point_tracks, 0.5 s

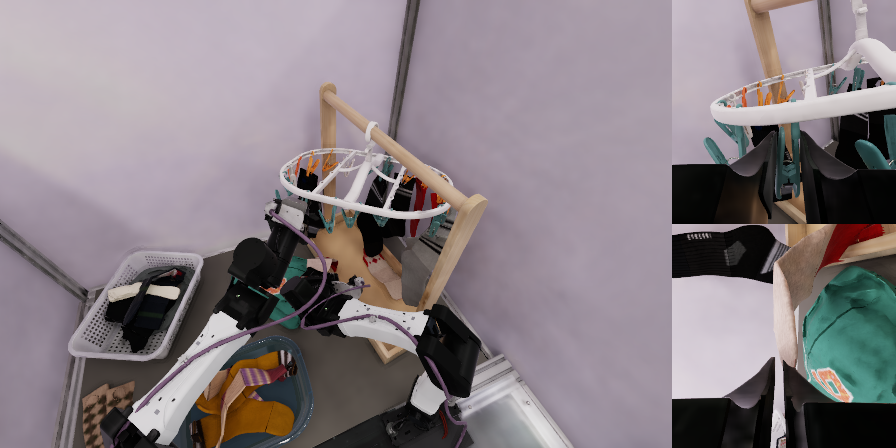R -69 137 851, 11 -43 89, 14 90 42, 4. L -73 -47 653, 32 -87 37, 94 33 -4, 17. Camera 916, 0 -68 -73
0: (303.8, 298.8, 0.743)
1: (311.5, 267.9, 0.846)
2: (313.0, 274.8, 0.856)
10: (282.0, 251.9, 0.609)
11: (311.0, 205.8, 0.653)
12: (295.4, 200.2, 0.654)

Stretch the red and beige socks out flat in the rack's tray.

0: (302.3, 299.2, 0.742)
1: (309.9, 268.5, 0.845)
2: (311.0, 274.2, 0.854)
10: (282.1, 251.8, 0.609)
11: (310.0, 205.3, 0.653)
12: (296.6, 200.6, 0.654)
